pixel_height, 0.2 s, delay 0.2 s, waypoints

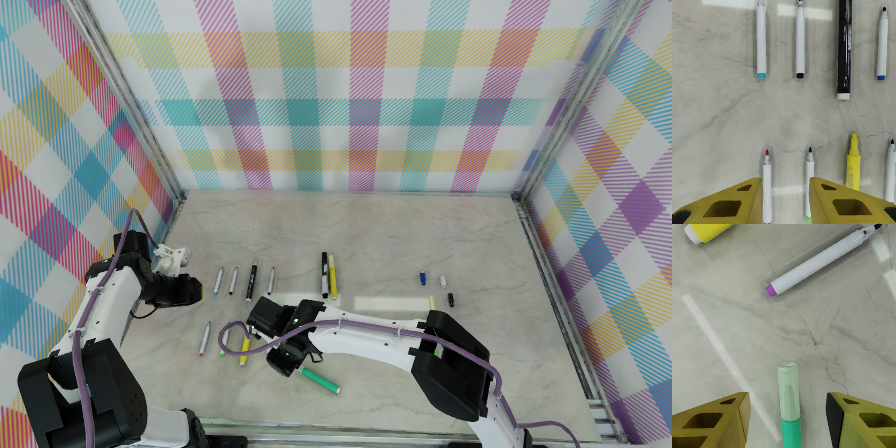R -123 803 276, -26 96 13, 52 2 86, 38. L -352 738 394, 21 91 35, 98 -22 -1, 22. Camera 868, -1 77 63, 100 2 0

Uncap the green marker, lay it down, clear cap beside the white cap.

R289357056499496496499 L194298129497502496501
